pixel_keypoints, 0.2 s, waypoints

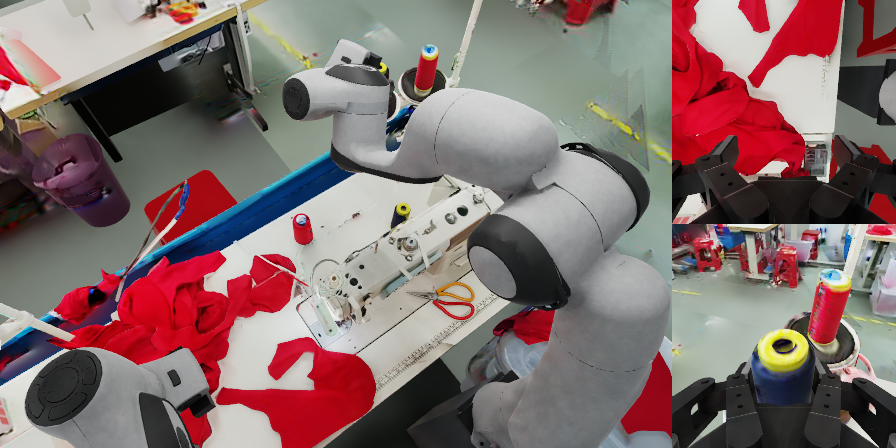R 97 -329 982, 51 -36 78, 81 50 -30, 45. L -246 314 673, 1 51 86, 58 70 -42, 85. Camera 1037, 0 -48 -88

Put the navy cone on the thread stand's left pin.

R518299509537285501546292514
